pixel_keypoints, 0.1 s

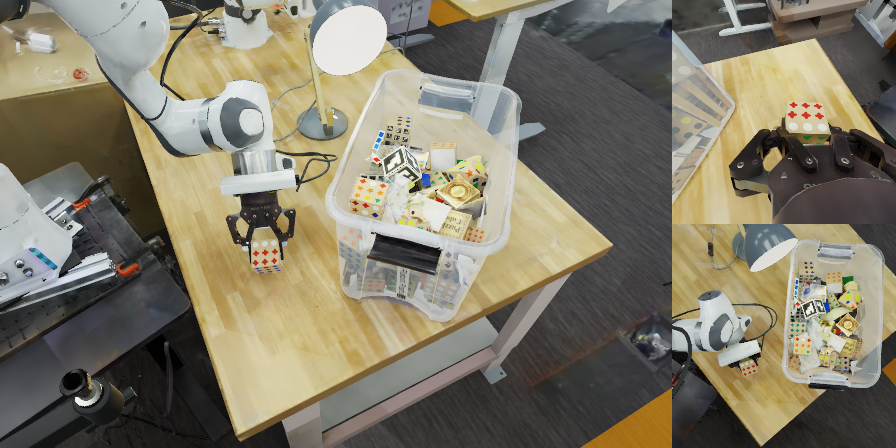R -143 68 926, 10 98 18, -99 11 -8, 56. Camera 831, 0 -63 -78

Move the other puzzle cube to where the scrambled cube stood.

R425480512439567479422569483
